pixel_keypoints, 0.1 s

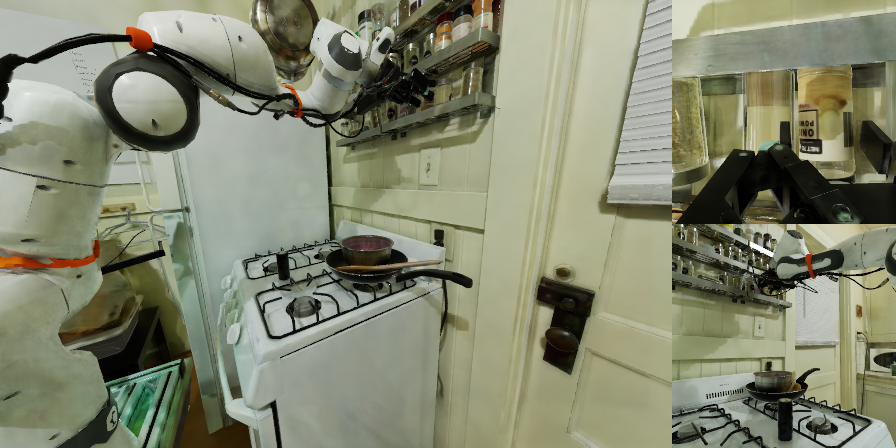R 261 -368 635, 91 28 32, -27 -19 94, 54. Camera 327, -5 -98 -21

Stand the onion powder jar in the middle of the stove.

R556285504593311535585317475
